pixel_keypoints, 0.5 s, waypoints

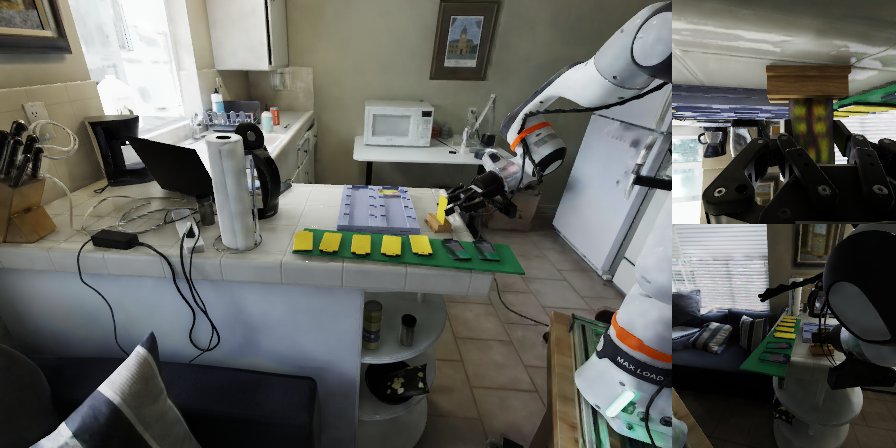R 319 -46 974, -88 47 9, 14 43 -89, 48. Camera 460, 1 -89 -45

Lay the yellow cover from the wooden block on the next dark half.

R645448499602468506614485492
